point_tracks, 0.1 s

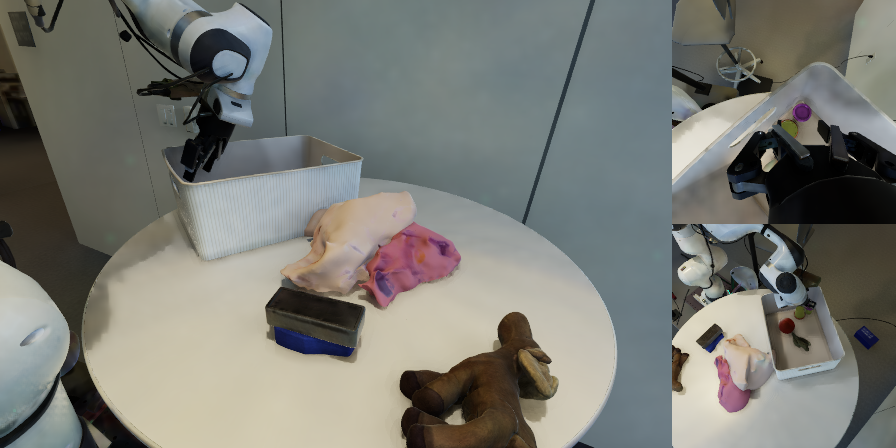R -312 -116 747, -49 73 47, 20 -44 88, 66. Camera 353, 3 -90 -44
0: (214.5, 126.3, 0.690)
1: (186.4, 178.7, 0.709)
2: (207.9, 167.3, 0.785)

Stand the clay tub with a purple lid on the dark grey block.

0: (211.8, 129.8, 0.714)
1: (182.0, 178.7, 0.733)
2: (203.7, 167.8, 0.808)
